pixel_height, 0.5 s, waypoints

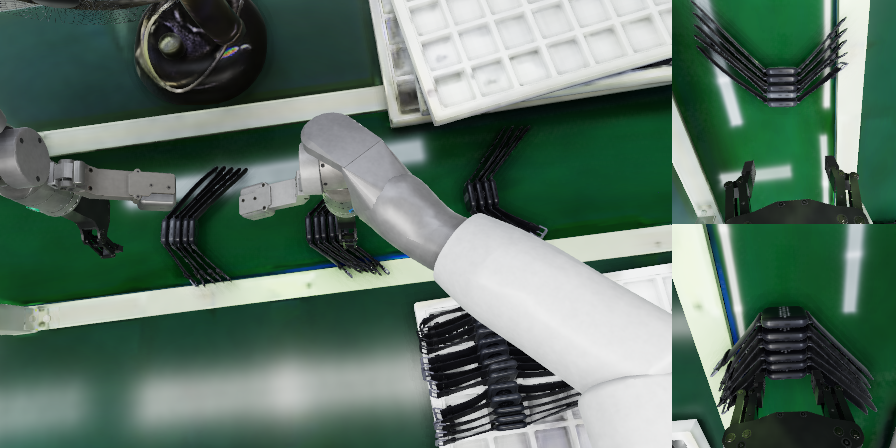R -44 821 200, -1 100 0, -7 0 100, 49. L -370 736 186, 1 100 0, 7 0 -100, 72. Camera 863, -7 97 23, 100 8 0

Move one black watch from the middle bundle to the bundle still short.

R348222042500500500488 L116221127500500500501
